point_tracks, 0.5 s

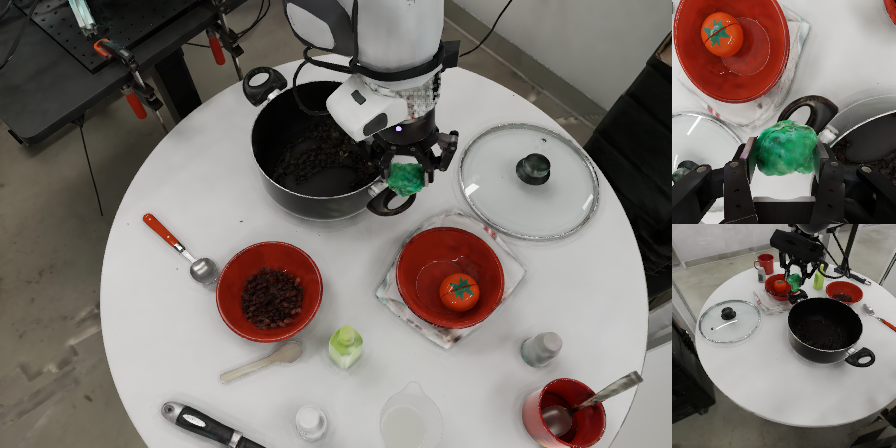R 104 -68 723, 16 50 85, -96 -11 24, 52. Camera 774, -1 -46 -89
0: (404.3, 121.2, 0.622)
1: (432.8, 179.4, 0.715)
2: (383.5, 175.2, 0.732)

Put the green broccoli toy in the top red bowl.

0: (447.9, 177.6, 0.625)
1: (457.1, 229.0, 0.721)
2: (435.3, 232.0, 0.724)
